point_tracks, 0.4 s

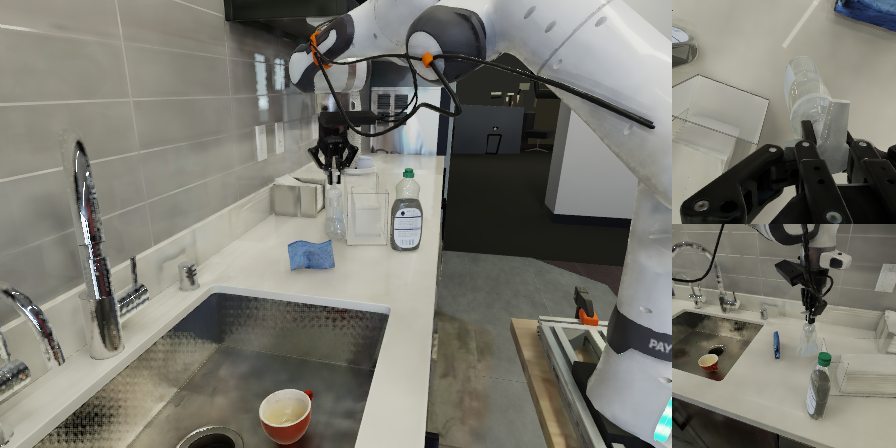R -5 -117 1104, 2 95 30, -93 13 -34, 19. Camera 427, 0 -95 -30
0: (333.1, 133.1, 1.067)
1: (340.9, 178.8, 1.110)
2: (327.2, 180.1, 1.097)

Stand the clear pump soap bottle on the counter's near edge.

0: (358.8, 132.6, 1.030)
1: (361.6, 180.2, 1.071)
2: (355.0, 181.1, 1.062)
